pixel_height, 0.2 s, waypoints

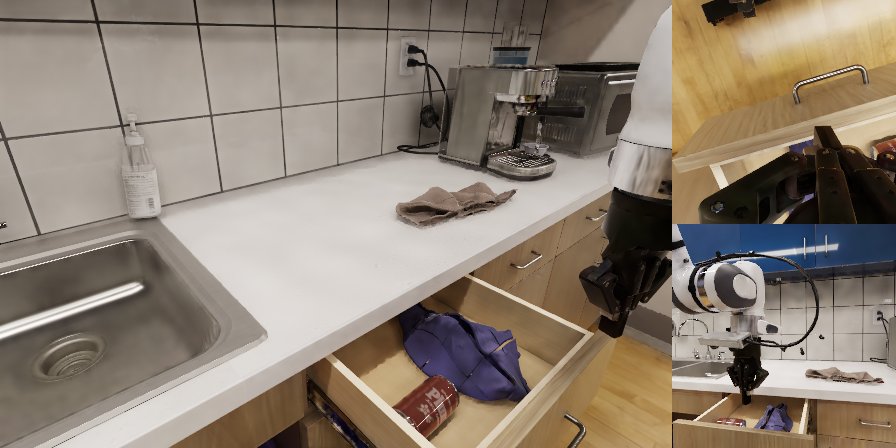R 326 302 369, -1 100 -4, -93 -2 -36, 0. Camera 542, 0 41 91, 100 1 0

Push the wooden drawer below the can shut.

R634382202505477500500
